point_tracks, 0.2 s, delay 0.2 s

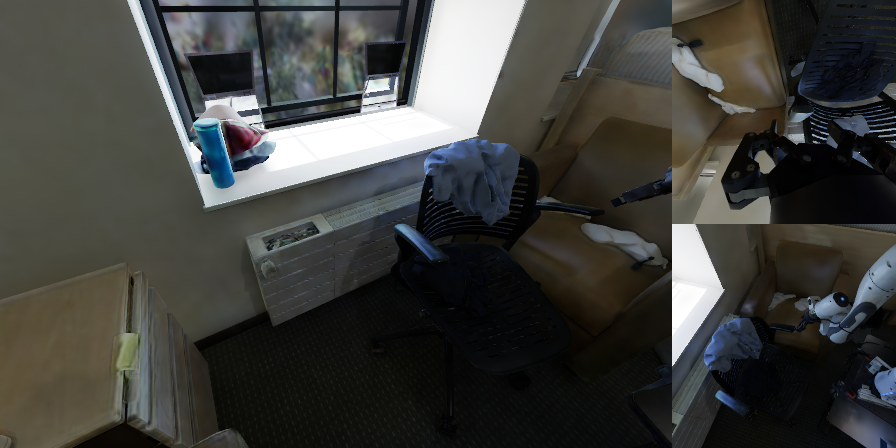R 800 -63 739, -12 34 93, -96 20 -20, 88. Camera 488, 1 -76 -65
0: (683.0, 179.5, 0.627)
1: (639.6, 197.6, 0.750)
2: (610.5, 204.7, 0.729)

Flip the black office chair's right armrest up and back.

0: (678.2, 184.1, 0.631)
1: (634.2, 201.2, 0.755)
2: (605.6, 207.0, 0.732)
